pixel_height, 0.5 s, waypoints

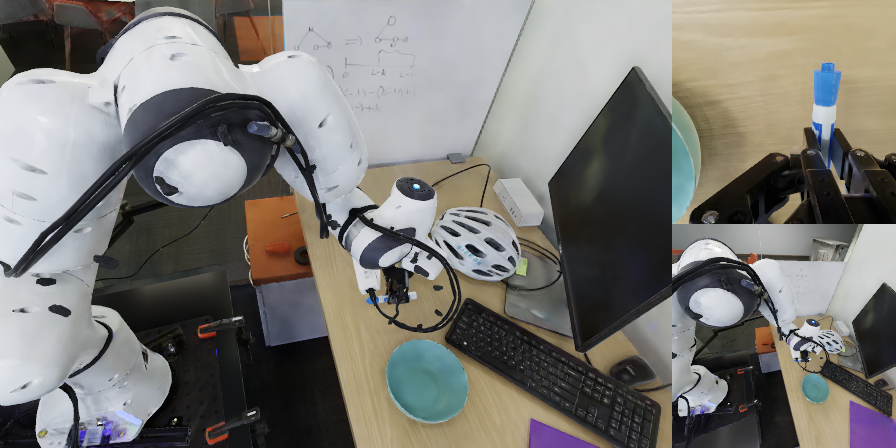R 176 755 472, 3 100 -1, -15 2 99, 16. Camera 839, 4 73 68, 100 -6 0

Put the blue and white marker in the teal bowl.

R429367111501498505484
